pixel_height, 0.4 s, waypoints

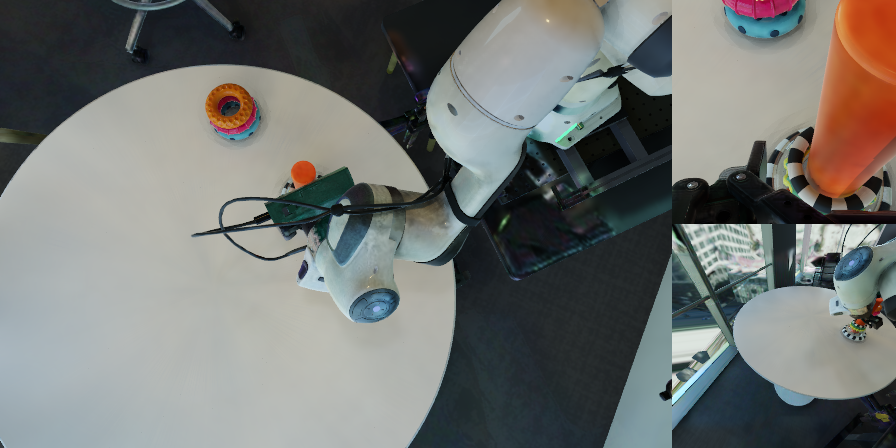R -54 978 264, -31 69 66, 91 0 42, 88. Camera 1066, 0 98 20, 100 0 0

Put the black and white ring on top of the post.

R318209150500500500500
